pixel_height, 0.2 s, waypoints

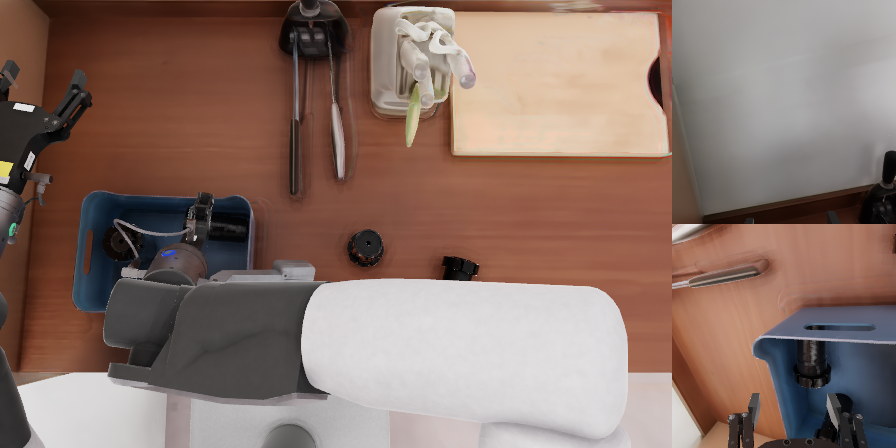R -176 713 105, -10 89 44, -22 41 -88, 64. L -319 561 250, 16 23 96, 99 0 -17, 70. Camera 849, 0 99 16, 100 0 0

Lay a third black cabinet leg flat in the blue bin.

R174231154503516522502
